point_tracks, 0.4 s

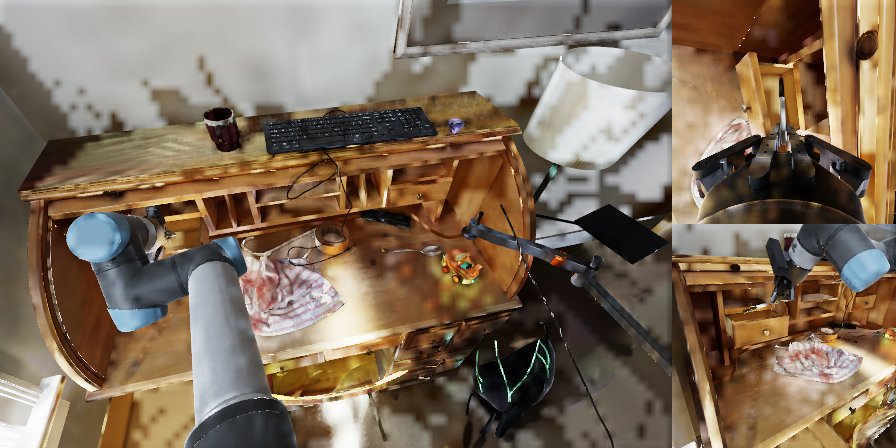R -417 26 753, -19 3 98, -1 -100 3, 9. Camera 1054, -1 -67 -74
0: (143.1, 235.3, 0.636)
1: (163.6, 240.9, 0.753)
2: (163.7, 229.0, 0.754)

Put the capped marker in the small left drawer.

0: (139.8, 236.1, 0.635)
1: (160.9, 239.1, 0.752)
2: (160.9, 230.9, 0.753)
